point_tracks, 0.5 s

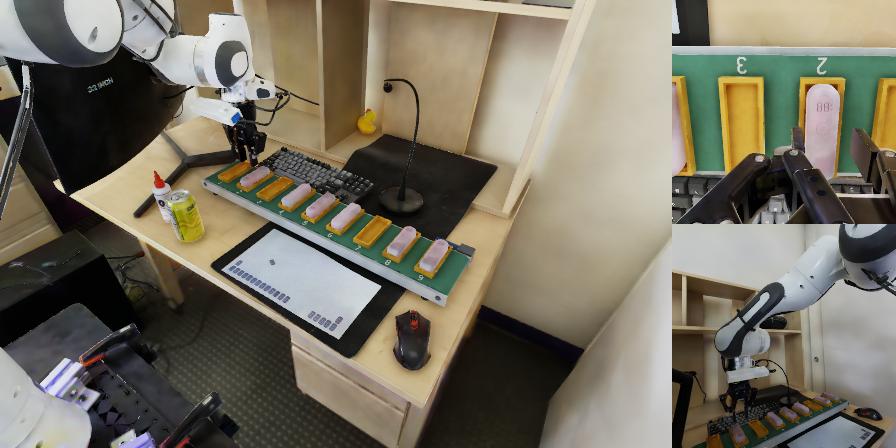R -236 -173 1007, -1 79 62, -81 -37 46, 40. Camera 632, -1 -77 -64
0: (241.8, 116.6, 0.933)
1: (256.1, 162.9, 0.993)
2: (240.6, 156.4, 1.021)

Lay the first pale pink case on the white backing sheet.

0: (243.3, 116.7, 0.937)
1: (258.3, 162.2, 1.000)
2: (242.7, 155.6, 1.027)
